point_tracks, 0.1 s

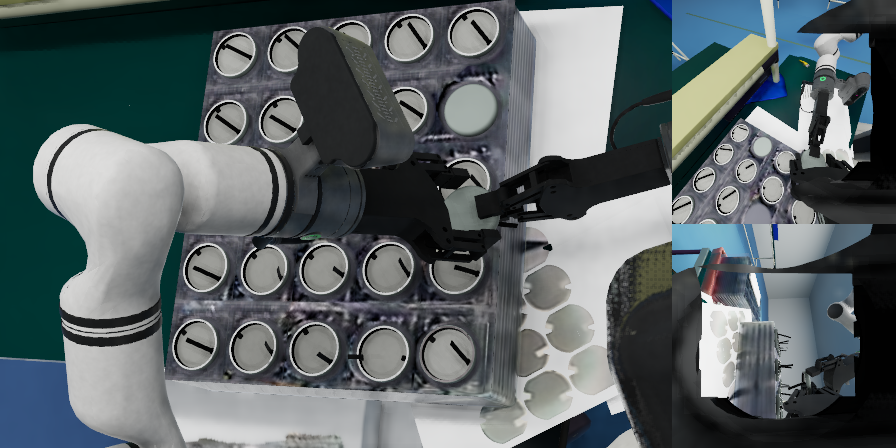R 123 -13 825, -91 25 33, -40 -28 -87, 8. L 101 -12 817, 73 4 68, 36 83 -43, 51. Camera 902, -40 -28 -87
0: (644.1, 167.0, 0.785)
1: (496.2, 213.3, 0.837)
2: (486.5, 202.7, 0.813)
10: (355.7, 199.8, 0.735)
11: (484.3, 246.4, 0.802)
12: (447.1, 171.6, 0.832)

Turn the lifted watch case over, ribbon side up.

0: (643.6, 166.9, 0.785)
1: (494.8, 213.5, 0.833)
2: (487.3, 203.0, 0.817)
10: (349.3, 200.6, 0.732)
11: (482.1, 252.5, 0.796)
12: (438.5, 166.3, 0.832)
